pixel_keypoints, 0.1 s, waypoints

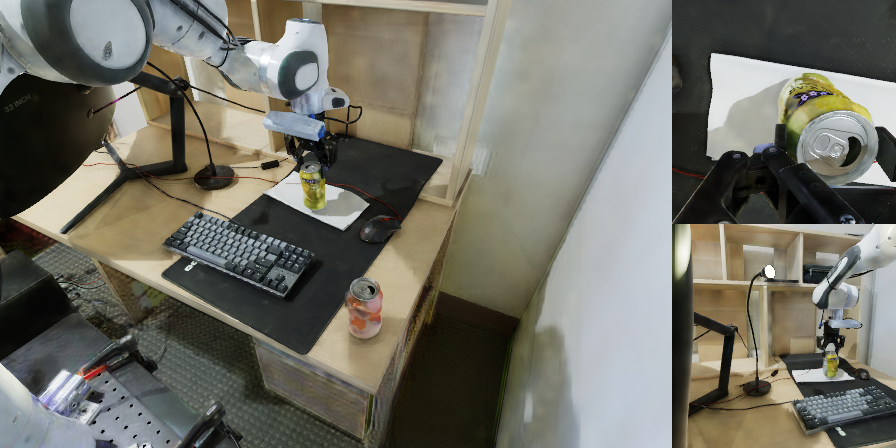R -61 -133 948, 0 77 63, -88 -30 37, 66. Camera 629, -1 -77 -64

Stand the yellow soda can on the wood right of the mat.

R473338474489412477462401475
